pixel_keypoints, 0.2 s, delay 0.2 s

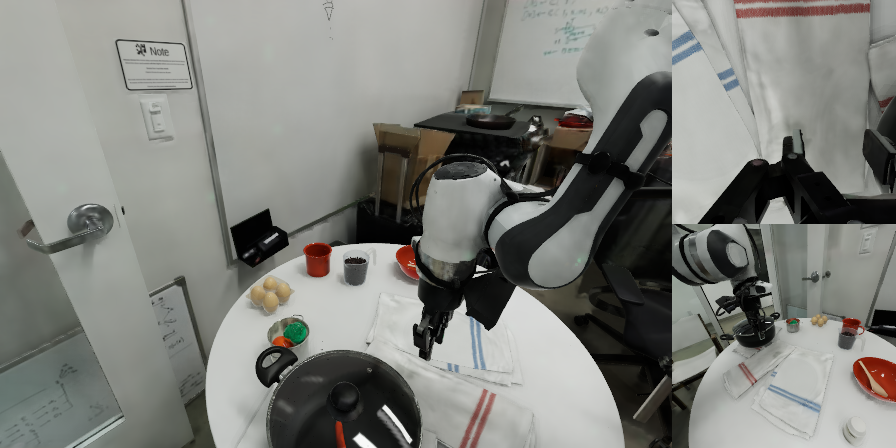R 177 227 605, 2 89 45, -65 35 -67, 49. Camera 617, 1 -89 -45

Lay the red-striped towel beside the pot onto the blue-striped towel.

R617601550612660543601691546
